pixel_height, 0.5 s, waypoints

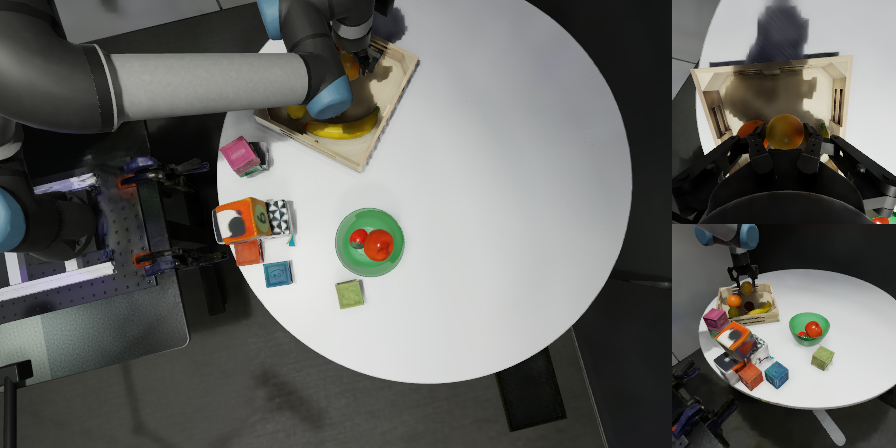R 34 886 431, 1 100 -3, 85 -2 -53, 57. Camera 990, 0 100 8, 100 0 0

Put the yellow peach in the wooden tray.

R335033094503491501460
